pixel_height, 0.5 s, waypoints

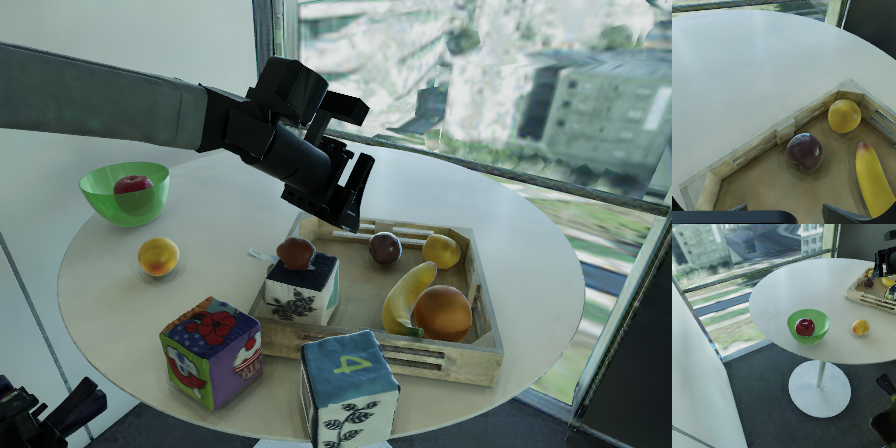R 8 297 526, 57 59 58, 71 0 -70, 66. Camera 402, 1 50 87, 100 -3 0

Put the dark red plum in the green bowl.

R358224103504507496501
